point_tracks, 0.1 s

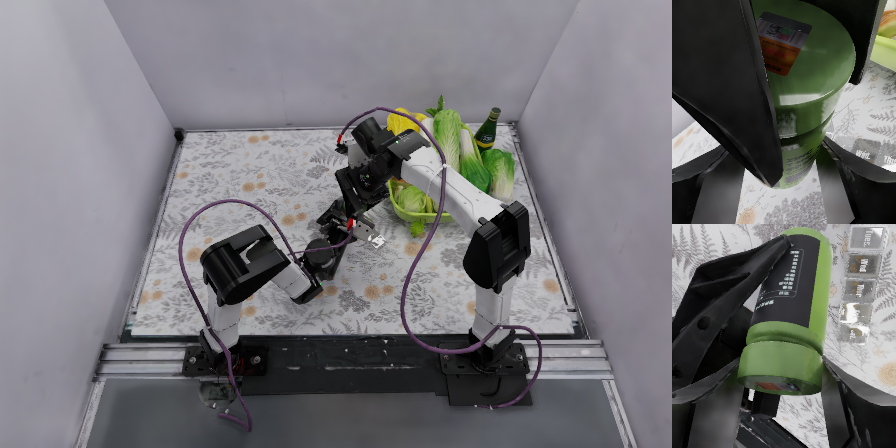R 50 -37 916, -42 32 85, 78 -35 52, 50. L 21 -40 978, 36 -85 39, 82 48 30, 49. Camera 943, -3 -52 -85
0: (382.9, 188.7, 0.815)
1: (345.6, 213.5, 0.898)
2: (367.4, 204.0, 0.935)
10: (327.1, 249.4, 0.932)
11: (355.1, 215.2, 0.989)
12: (333.1, 201.9, 0.968)

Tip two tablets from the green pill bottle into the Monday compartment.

0: (388.8, 181.0, 0.790)
1: (355.9, 200.8, 0.887)
2: (364.5, 197.0, 0.900)
10: (325.8, 250.4, 0.937)
11: (345.6, 212.6, 0.992)
12: (337.4, 207.6, 0.983)
